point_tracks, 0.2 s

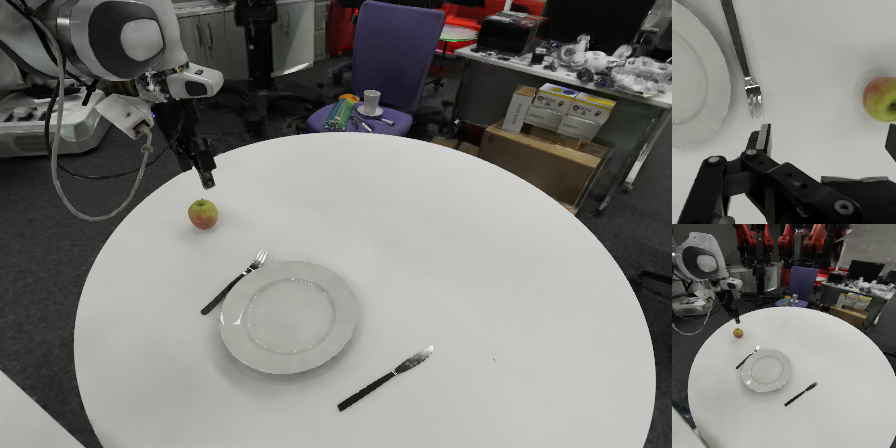R -268 -87 697, 4 77 64, -70 -43 57, 88. Camera 584, 2 -77 -64
0: (178.4, 120.6, 0.621)
1: (212.4, 189.8, 0.667)
2: (185.5, 169.9, 0.728)

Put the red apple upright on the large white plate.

0: (182.8, 124.2, 0.709)
1: (210.0, 186.0, 0.755)
2: (186.7, 167.0, 0.816)
